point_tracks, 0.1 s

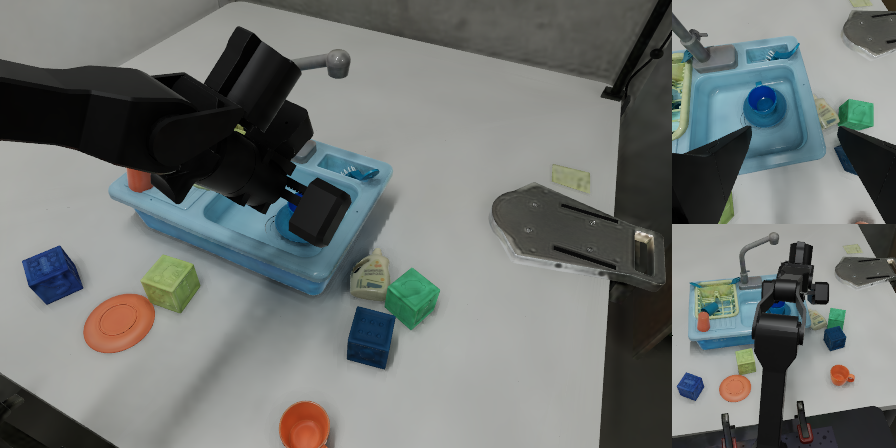R -52 -31 537, 33 16 93, 81 45 -37, 80. Camera 569, 2 -68 -73
0: (242.0, 172.2, 0.426)
1: (263.2, 181.6, 0.556)
2: (326.7, 216.8, 0.519)

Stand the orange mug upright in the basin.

0: (246.1, 187.8, 0.427)
1: (270.7, 195.9, 0.557)
2: (328.0, 239.0, 0.516)
